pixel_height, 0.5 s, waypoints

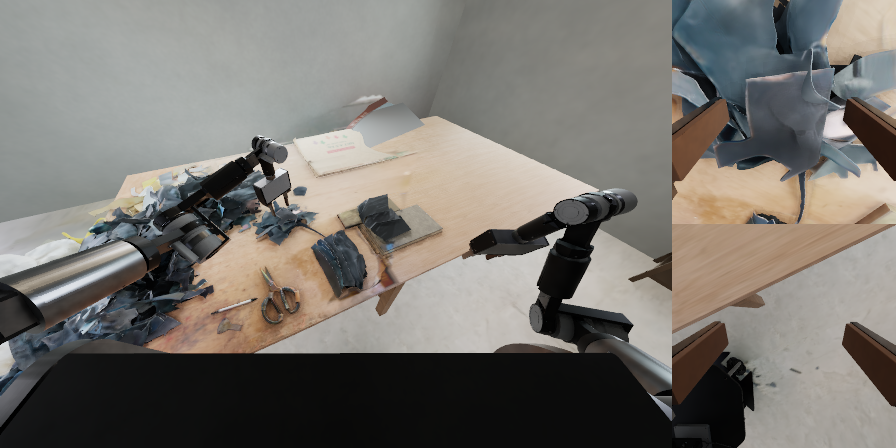R 479 554 344, -1 97 24, 100 2 -2, 74. L -252 583 613, 0 100 0, 58 0 82, 74. Base. Camera 656, 0 75 67, 100 0 0

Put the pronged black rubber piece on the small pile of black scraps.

R477256102 L279204102 B500500500
